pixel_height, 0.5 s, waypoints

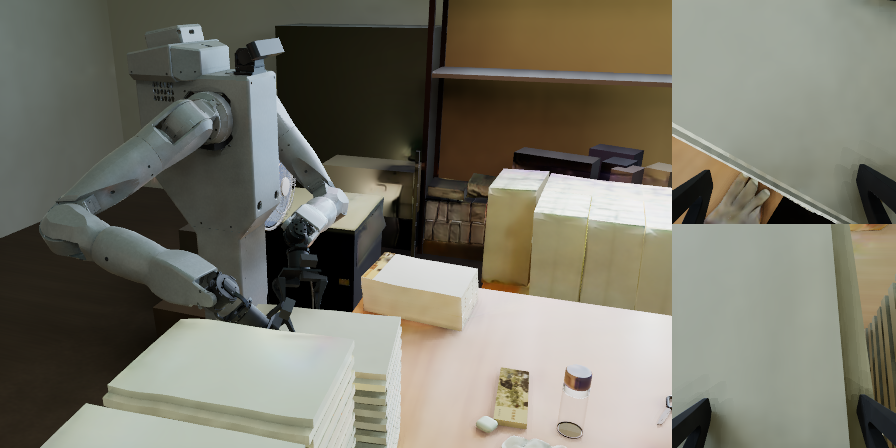R -103 745 1195, 71 70 0, -17 17 -97, 89. L -91 745 1426, 7 68 -73, -95 -18 -26, 89. Camera 1098, 0 34 94, 100 0 0

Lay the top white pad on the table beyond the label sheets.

R288359341500500503500 L301309341503501500500
